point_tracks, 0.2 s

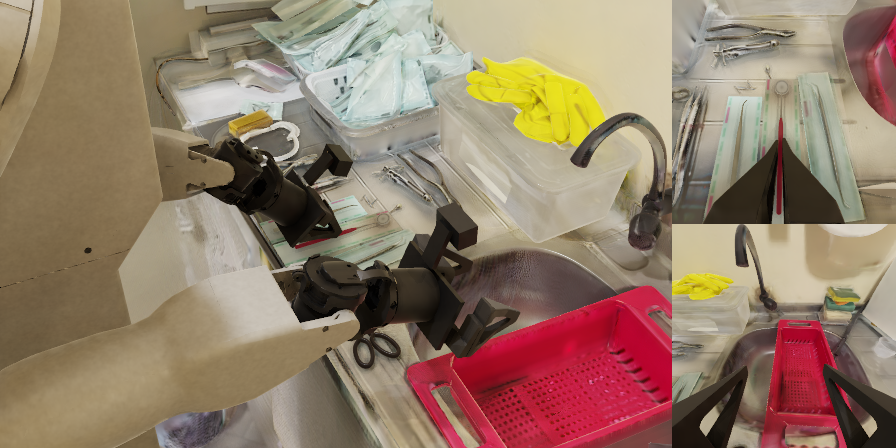R 167 74 924, 84 0 54, 44 59 -68, 89. L -6 9 1192, 61 36 70, 42 60 -68, 5. Camera 813, 0 -75 -66
0: (399.4, 296.2, 0.859)
1: (458.9, 260.6, 0.961)
2: (514.2, 323.6, 0.887)
10: (276.7, 198.2, 1.108)
11: (335.8, 235.8, 1.183)
12: (328.4, 225.3, 1.200)

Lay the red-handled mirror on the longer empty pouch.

0: (399.4, 296.1, 0.859)
1: (458.9, 260.5, 0.961)
2: (514.2, 323.4, 0.887)
10: (277.1, 197.3, 1.108)
11: (338.4, 238.2, 1.178)
12: (326.6, 221.4, 1.206)
